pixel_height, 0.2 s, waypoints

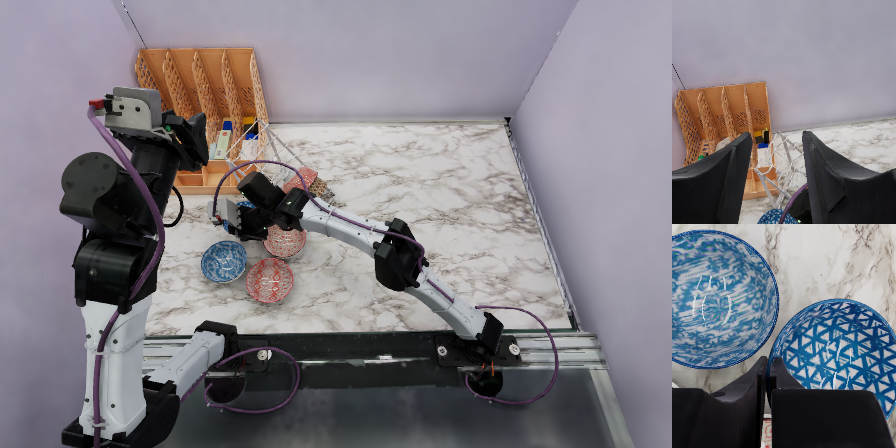R -245 855 453, -77 64 -2, -15 -16 98, 6. L -228 403 421, 13 -18 97, 99 2 -13, 44. Camera 941, 0 87 50, 100 0 0

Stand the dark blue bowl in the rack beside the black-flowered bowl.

R234226148488519513494 L185115538500500500501
